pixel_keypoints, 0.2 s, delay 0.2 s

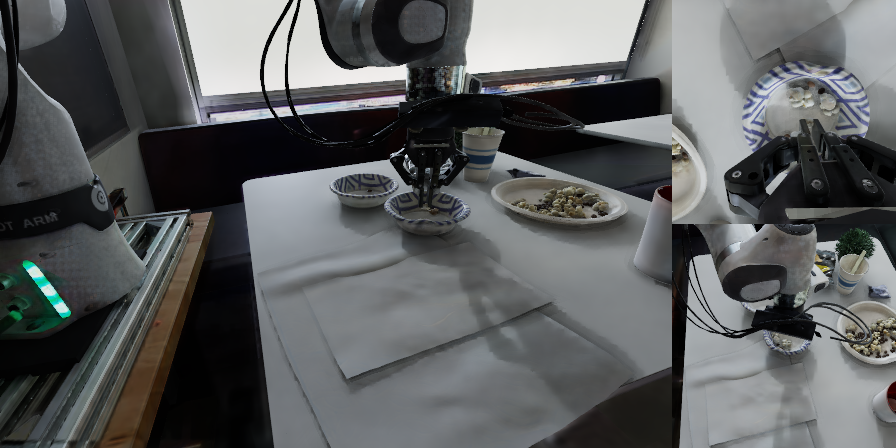R 160 -44 587, 5 89 46, -99 -1 12, 12. Camera 287, -6 -89 -46

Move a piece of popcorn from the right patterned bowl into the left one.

R571323534578425531558425532
